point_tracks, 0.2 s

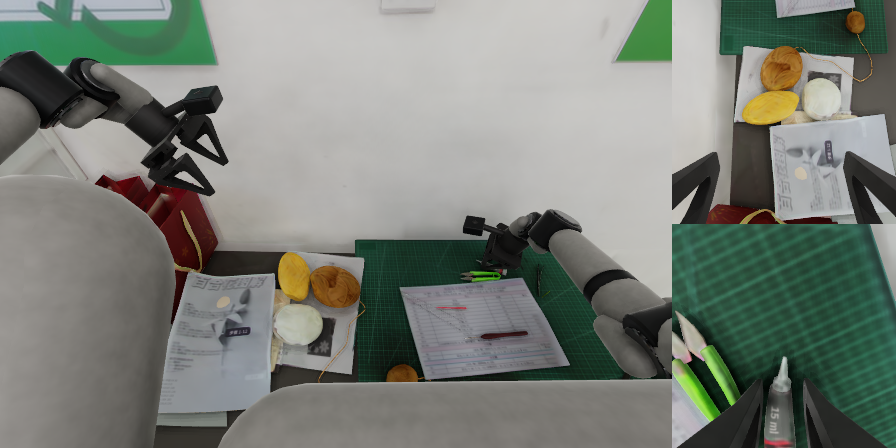R 373 95 822, -21 55 81, 44 -69 58, 25. L -200 -83 544, 59 58 56, -3 71 -70, 79. Base. Camera 678, -2 -70 -71
0: (518.0, 237.0, 0.725)
1: (484.9, 269.2, 0.809)
2: (488.2, 255.4, 0.835)
10: (147.7, 118.2, 0.476)
11: (205.0, 193.2, 0.509)
12: (222.3, 156.4, 0.579)
base: (0.000, 0.000, 0.000)

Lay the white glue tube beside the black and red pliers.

0: (517.9, 236.9, 0.725)
1: (485.2, 267.4, 0.812)
2: (487.6, 256.9, 0.832)
10: (147.7, 118.3, 0.477)
11: (205.1, 193.1, 0.510)
12: (222.3, 156.6, 0.579)
